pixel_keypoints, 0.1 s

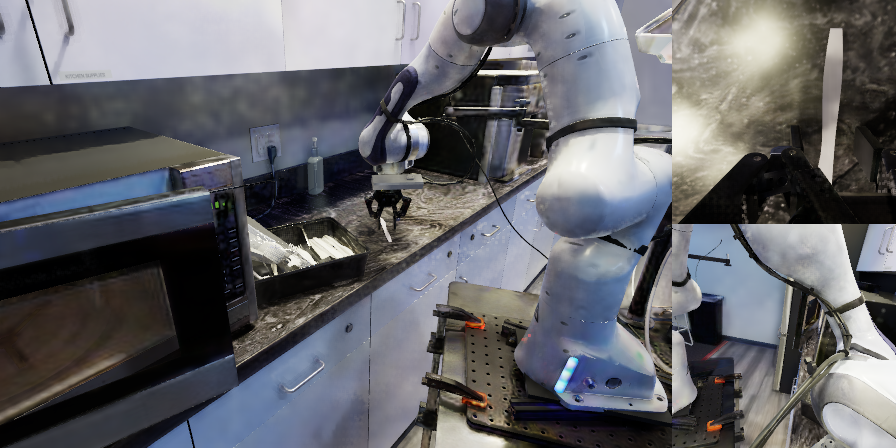R 152 5 1158, 2 92 39, -100 4 -4, 42. Camera 497, -1 -91 -41

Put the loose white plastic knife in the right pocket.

R549451514556506515539507515
